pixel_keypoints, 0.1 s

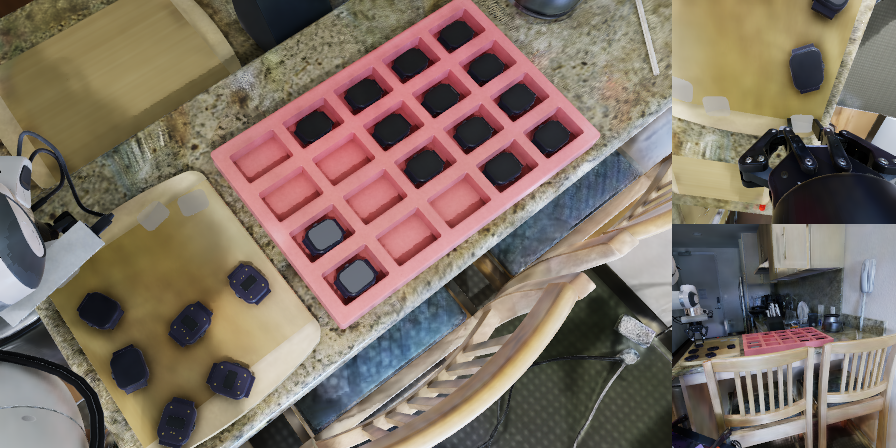R -398 68 851, 0 36 93, -68 69 -26, 42. Camera 848, 0 -35 -94

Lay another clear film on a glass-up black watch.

R183524483239548483211583487
